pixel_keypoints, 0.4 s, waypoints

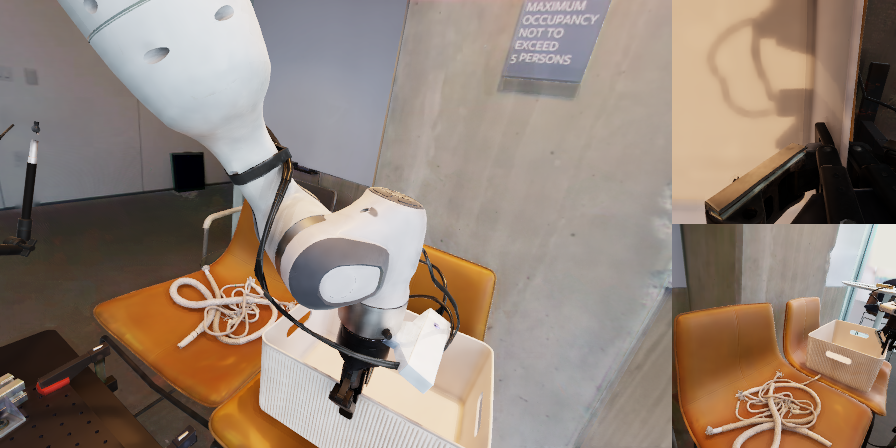R 19 285 508, -15 92 36, -44 26 -86, 5. Camera 562, 14 -93 -34

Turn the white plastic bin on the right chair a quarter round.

R527683508515764507511778516
